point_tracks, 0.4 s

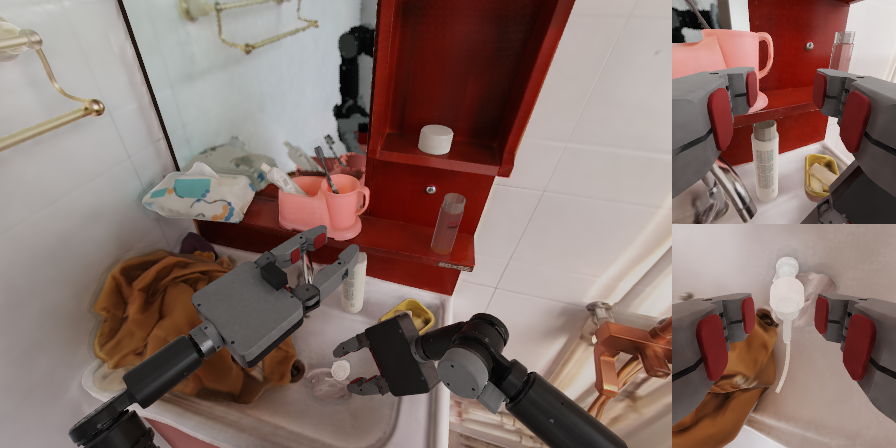R 28 361 802, -50 47 73, 38 87 -30, 69. L 4 39 616, 68 -46 57, 73 46 -50, 67. Base. Camera 475, 0 -78 -63
0: (375.3, 360.8, 0.714)
1: (340.2, 350.6, 0.815)
2: (354.2, 386.4, 0.789)
10: (290.6, 278.8, 0.547)
11: (355.1, 255.5, 0.594)
12: (321.9, 233.5, 0.638)
base: (0.000, 0.000, 0.000)

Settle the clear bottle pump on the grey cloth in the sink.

0: (375.3, 360.8, 0.714)
1: (340.1, 350.2, 0.815)
2: (354.4, 386.8, 0.788)
10: (290.7, 278.8, 0.547)
11: (354.7, 255.2, 0.595)
12: (322.3, 233.8, 0.637)
